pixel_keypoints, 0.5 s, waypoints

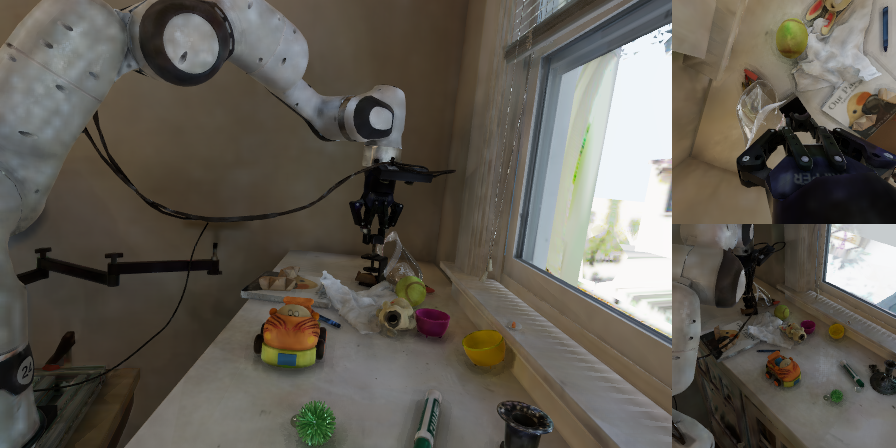R 90 37 908, -8 99 14, -90 -1 -43, 36. Camera 266, 8 -99 -14

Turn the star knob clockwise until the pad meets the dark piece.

R542448498546523496529523499
